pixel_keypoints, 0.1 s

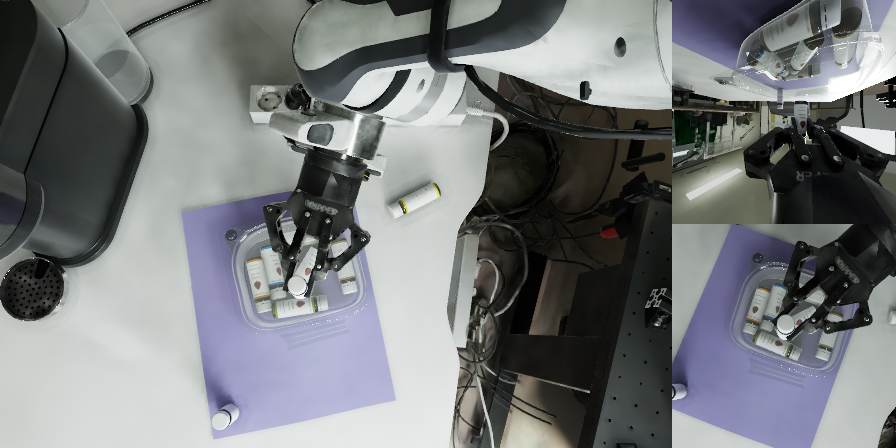R -45 73 674, -28 94 19, 95 30 -7, 24. Camera 798, 0 -20 -98

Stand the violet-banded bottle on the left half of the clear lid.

R491455518458586516473593519
